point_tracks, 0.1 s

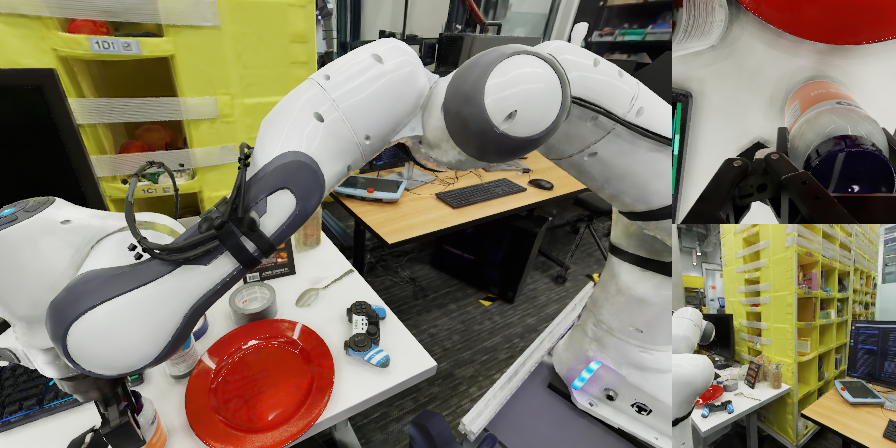R -292 287 445, 0 87 49, 63 38 -68, 63. Camera 533, 0 -87 -49
0: (100.9, 370.2, 0.386)
1: (127.6, 401.4, 0.473)
2: (137.9, 449.1, 0.417)

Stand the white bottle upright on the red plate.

0: (100.7, 368.0, 0.386)
1: (129.6, 410.2, 0.459)
2: (134.9, 434.8, 0.430)
